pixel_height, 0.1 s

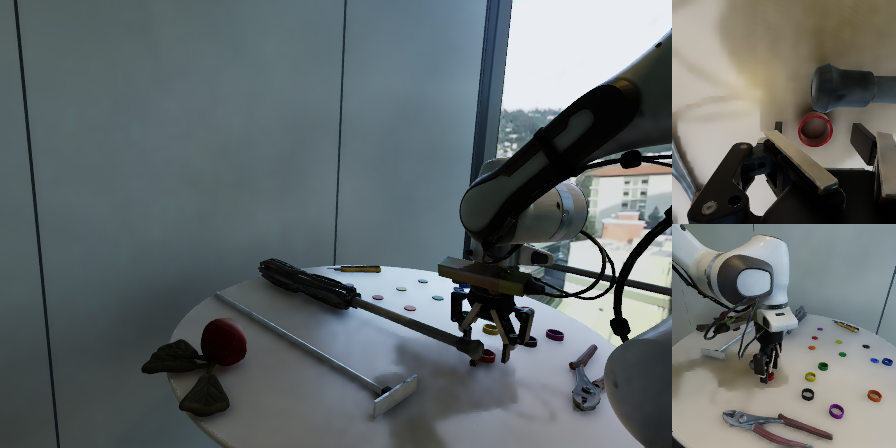R 287 332 632, 0 100 -1, -70 1 71, 69. Camera 347, 1 16 99, 100 -4 0

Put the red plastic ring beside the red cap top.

R486351015501500500507
